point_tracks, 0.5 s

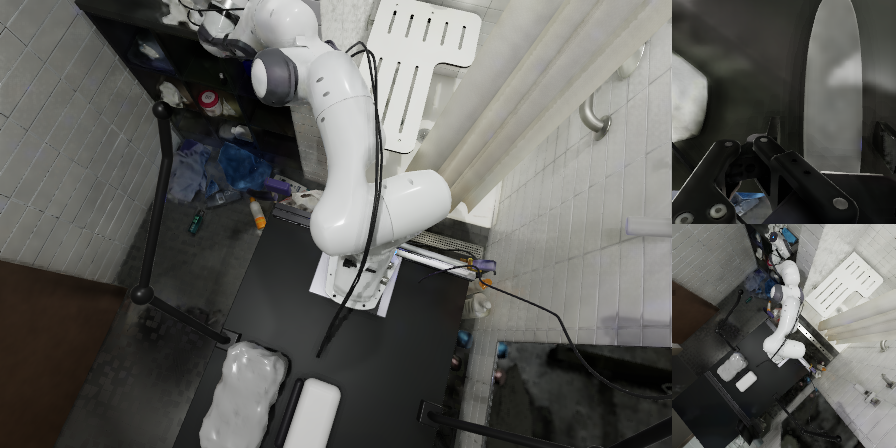R -306 -664 1168, 15 -19 97, 95 29 -9, 72. Camera 1390, 0 -30 -95
0: (228.8, 11.8, 1.051)
1: (232.2, 22.8, 1.172)
2: (257.6, 29.4, 1.164)

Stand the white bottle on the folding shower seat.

0: (224.2, 9.3, 1.023)
1: (228.3, 20.7, 1.144)
2: (254.2, 27.4, 1.135)
